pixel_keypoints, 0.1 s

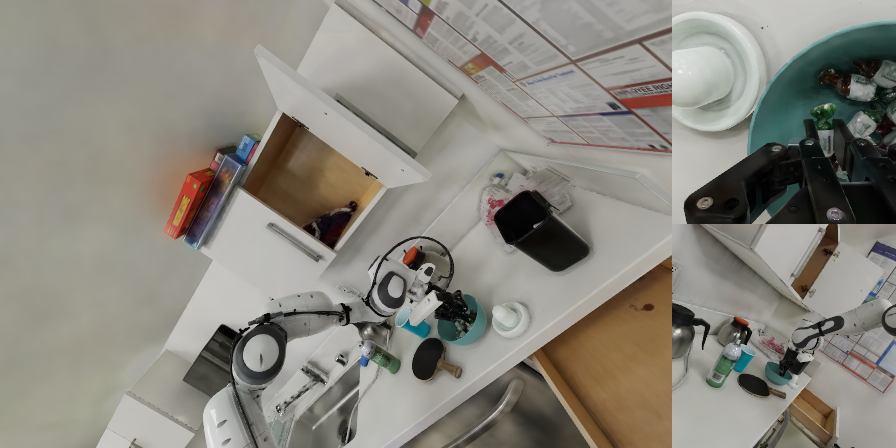R 419 294 852, 87 49 -5, -38 72 58, 17. Camera 637, -82 -57 -9

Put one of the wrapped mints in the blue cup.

R575591498607615530602621518
